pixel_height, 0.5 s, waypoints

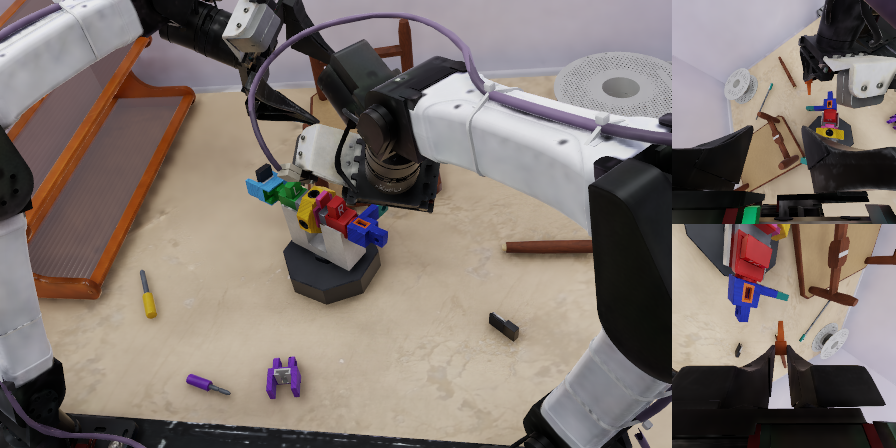R 16 532 529, -9 86 51, 23 -48 85, 17. L -86 434 634, 88 39 -27, -44 43 -79, 77. Camera 701, -12 73 68, 99 16 0

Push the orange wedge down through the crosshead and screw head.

R387189193485446441484 L323088266500500500501
